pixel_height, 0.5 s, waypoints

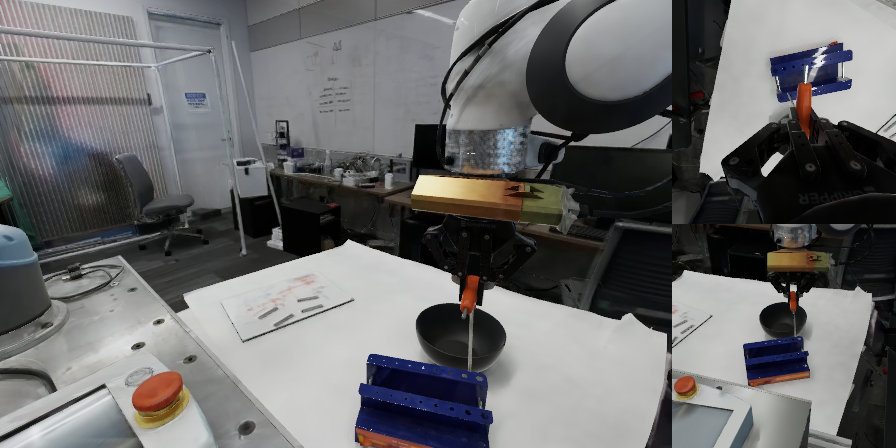R 178 241 393, 3 100 0, -88 3 48, 18. Camera 488, -1 33 94, 100 3 0

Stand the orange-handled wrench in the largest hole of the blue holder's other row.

R494307243493503508482
